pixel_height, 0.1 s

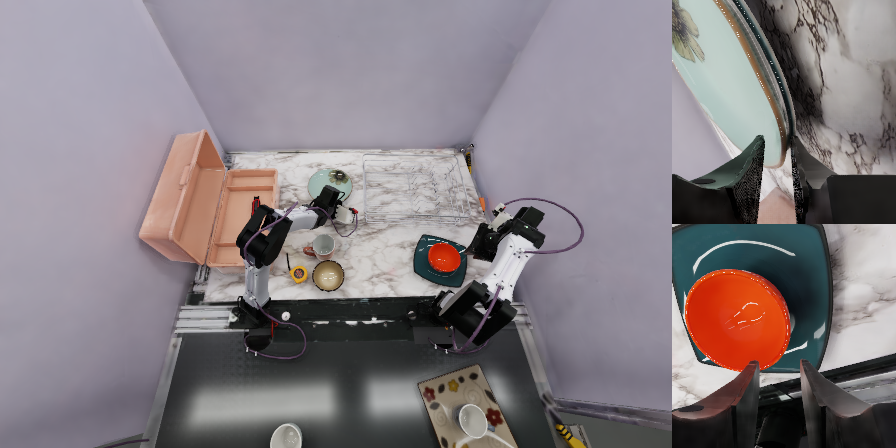R 444 804 345, -2 91 42, 91 20 -37, 28. L -54 912 617, 20 70 68, -20 71 -67, 20. Camera 950, 0 87 49, 100 0 0

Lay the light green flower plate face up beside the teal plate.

R472252146500500500501 L324203036499500501499
